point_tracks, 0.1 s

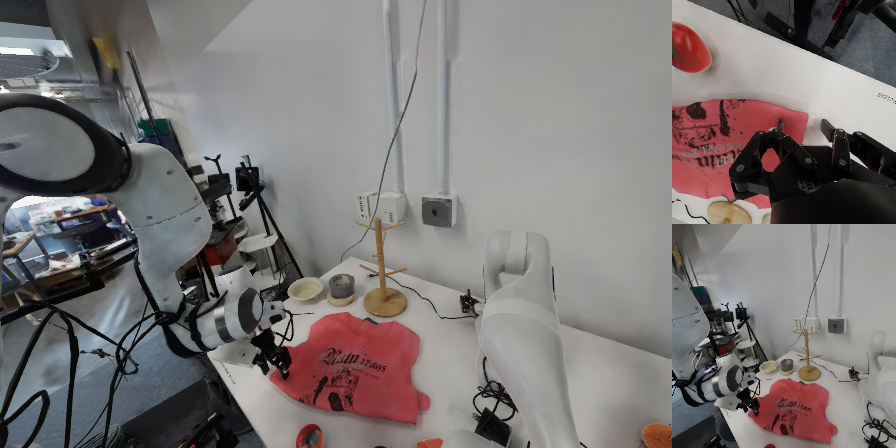R -172 428 682, 26 92 30, -88 10 46, 68. Camera 632, -15 -93 -35
0: (261.3, 341.0, 0.646)
1: (288.1, 376.3, 0.662)
2: (264.6, 370.6, 0.702)

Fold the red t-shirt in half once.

0: (262.1, 342.6, 0.650)
1: (288.8, 377.7, 0.665)
2: (265.1, 371.8, 0.706)
